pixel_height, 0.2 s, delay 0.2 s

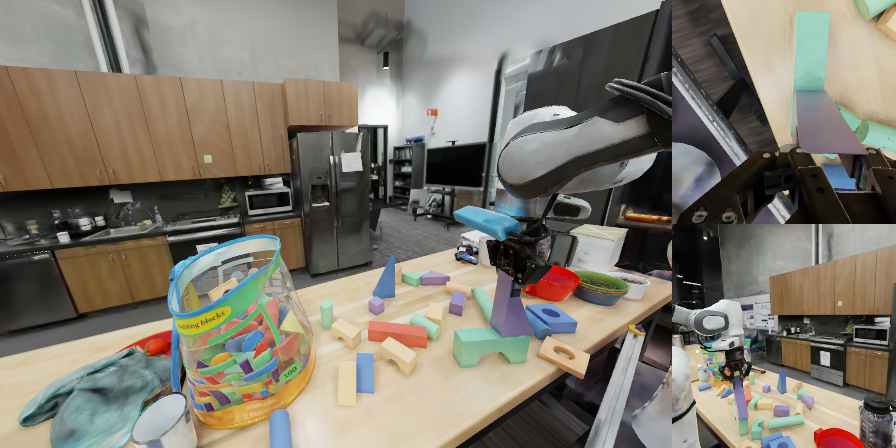R 352 283 422, 0 100 1, -2 -1 100, 29. Camera 475, -2 27 96, 100 7 0

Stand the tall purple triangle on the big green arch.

R508287194499500500471
